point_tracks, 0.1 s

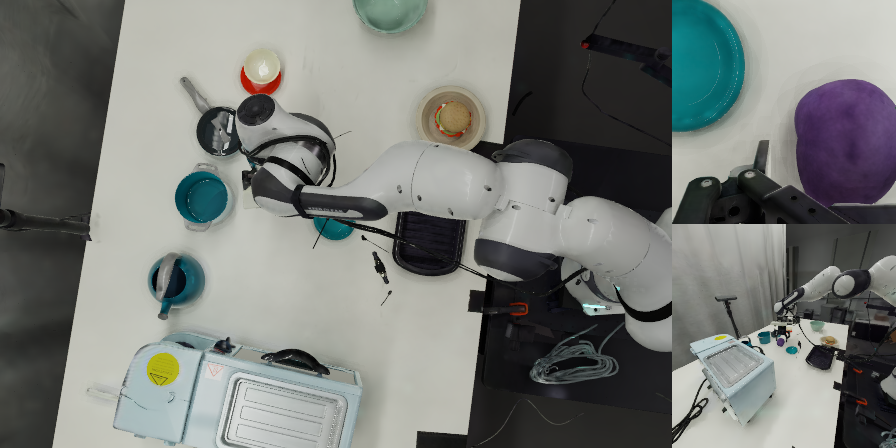R -120 -66 1354, 5 38 92, -99 10 1, 88. Camera 1378, 1 -6 -100
0: (274.1, 169.3, 1.243)
1: (306.0, 191.8, 1.353)
2: (258.0, 196.8, 1.354)

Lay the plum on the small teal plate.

0: (274.1, 171.2, 1.246)
1: (295.7, 195.6, 1.357)
2: (265.4, 198.2, 1.356)
